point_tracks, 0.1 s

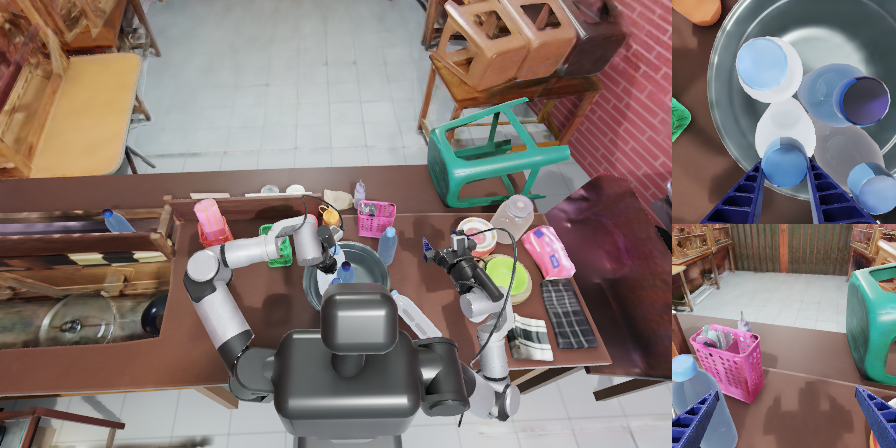R 341 37 1220, -27 -66 70, 96 -25 13, 103. L -38 142 1223, 17 33 93, 78 53 -33, 33. Camera 1339, -2 -52 -85
0: (457.2, 261.9, 1.136)
1: (421.9, 239.9, 1.212)
2: (456.4, 230.5, 1.228)
10: (316.6, 258.2, 1.111)
11: (330.9, 271.5, 1.214)
12: (318.5, 262.5, 1.232)

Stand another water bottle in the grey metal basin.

10: (316.6, 257.9, 1.112)
11: (333.1, 273.1, 1.212)
12: (316.4, 260.9, 1.236)
